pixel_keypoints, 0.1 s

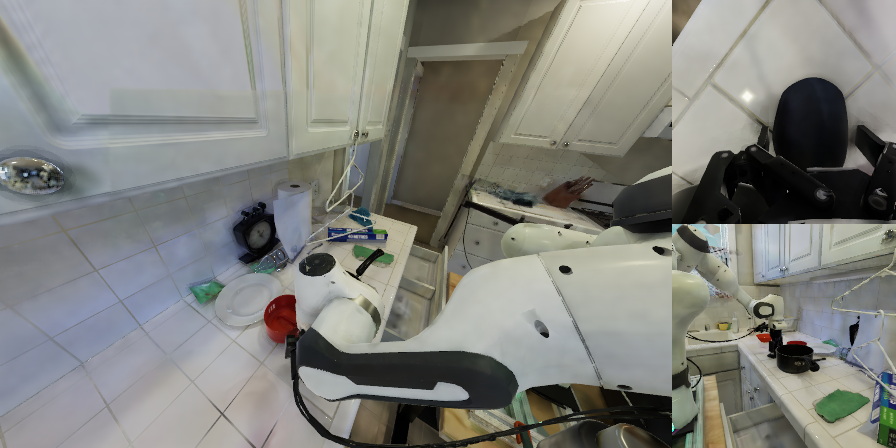R -60 363 519, -7 85 52, -97 7 -25, 88. Camera 584, 7 -86 -51

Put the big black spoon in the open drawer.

R480658498496689496461702500
